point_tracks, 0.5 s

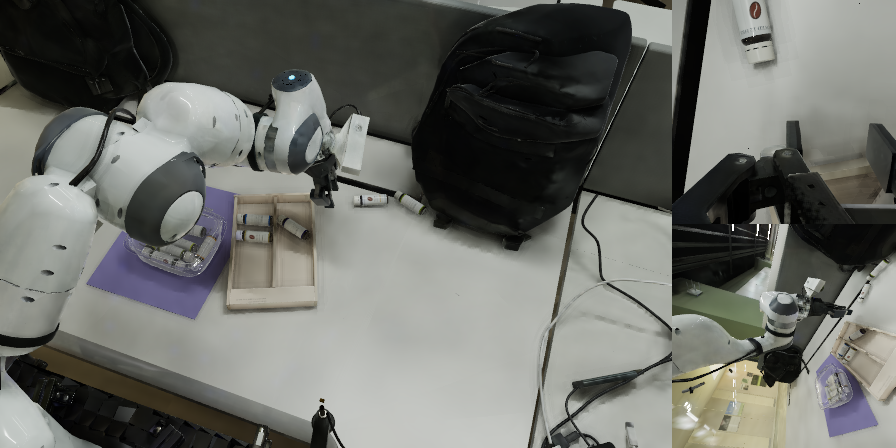R -11 -62 1374, 20 54 81, -17 84 -52, 43. Camera 1147, 0 -60 -80
0: (318.8, 160.7, 1.276)
1: (333.7, 183.7, 1.390)
2: (328.5, 207.4, 1.357)

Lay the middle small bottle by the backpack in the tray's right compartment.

0: (337.5, 155.5, 1.300)
1: (353.6, 176.2, 1.414)
2: (354.9, 199.6, 1.380)
